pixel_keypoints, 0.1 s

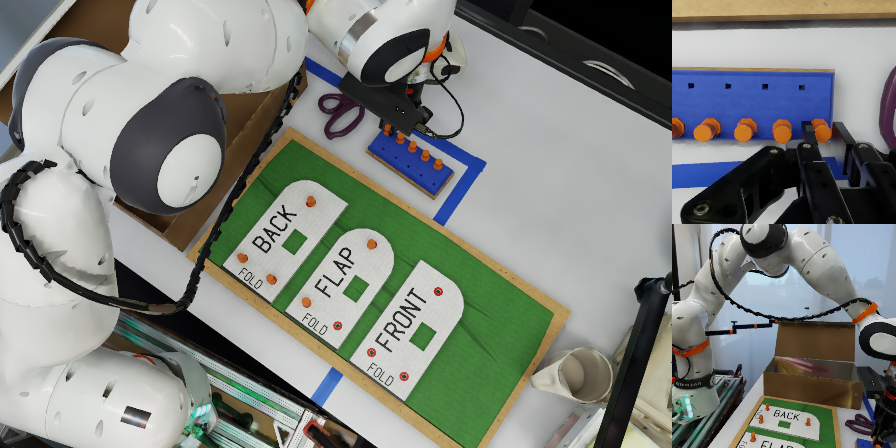R 96 -177 1089, -8 43 90, -79 -58 20, 19. Camera 1051, -5 -28 -96

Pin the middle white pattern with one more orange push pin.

R565287493558357495548347492
